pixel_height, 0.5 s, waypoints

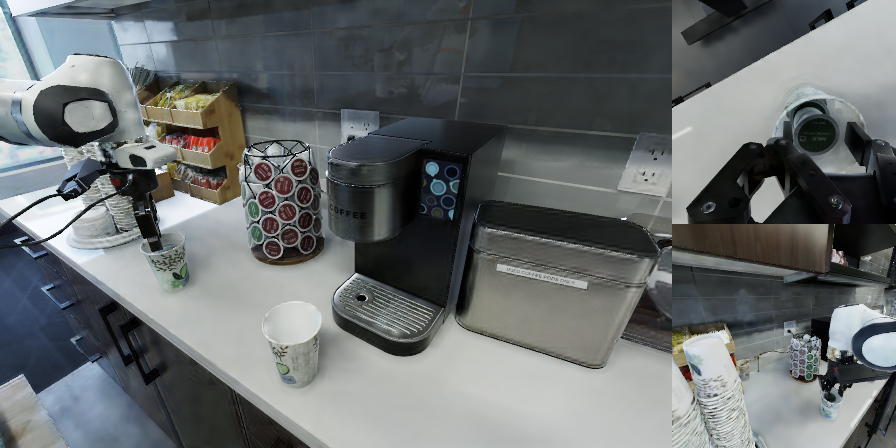R -388 340 592, 0 100 0, -46 0 89, 52. Camera 463, -1 47 89, 100 3 0

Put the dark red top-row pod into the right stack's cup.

R169223161512478491527
